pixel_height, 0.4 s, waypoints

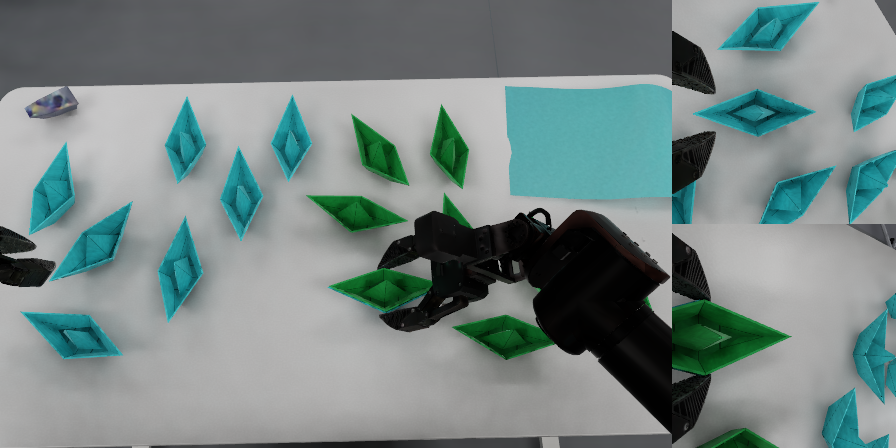R 60 829 268, -68 73 1, 0 -1 100, 67. L -402 745 292, 25 91 32, 78 1 -63, 37. Camera 857, 0 91 42, 100 0 0

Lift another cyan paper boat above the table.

R381295024500500499511 L043263094499499499501
